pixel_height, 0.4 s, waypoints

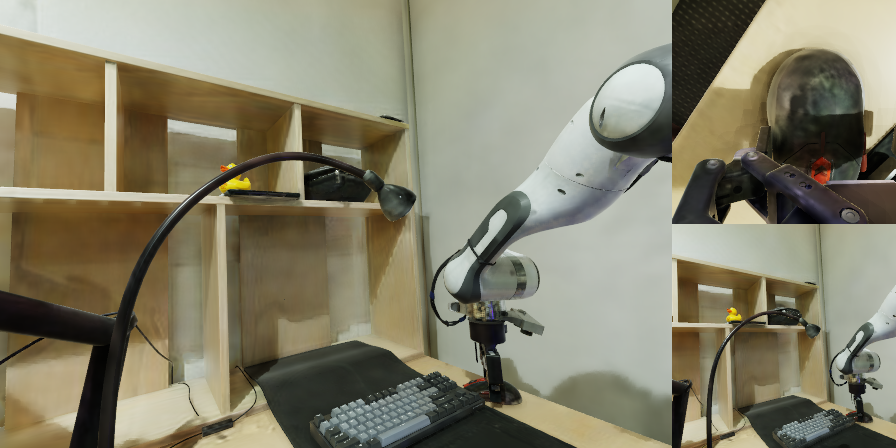R 344 354 706, 0 100 -3, -34 -2 -94, 87. Camera 370, 0 -7 100, 100 5 0

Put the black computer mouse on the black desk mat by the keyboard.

R491392011503499500456
